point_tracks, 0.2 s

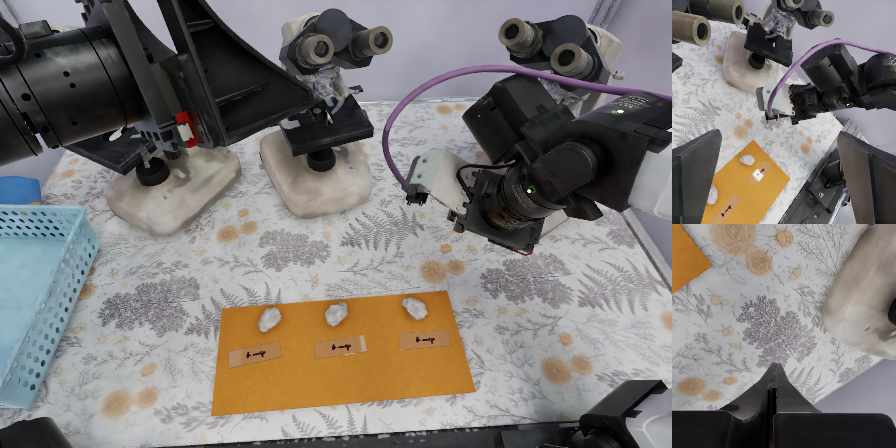R 216 16 524, -5 24 97, 36 -90 24, 0. L -55 -100 297, 77 -45 46, 59 20 -78, 87. Camera 571, -1 -61 -79
0: (549.4, 211.5, 0.408)
1: (495.6, 242.5, 0.522)
2: (499.5, 228.9, 0.527)
10: (97.3, 148.4, 0.242)
11: (299.3, 87.0, 0.255)
12: (235.8, 95.7, 0.340)

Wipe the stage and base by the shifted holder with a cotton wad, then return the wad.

0: (518.2, 211.1, 0.418)
1: (482.3, 249.8, 0.528)
2: (488.3, 237.4, 0.533)
10: (97.2, 148.3, 0.242)
11: (299.3, 86.8, 0.255)
12: (235.7, 95.6, 0.339)
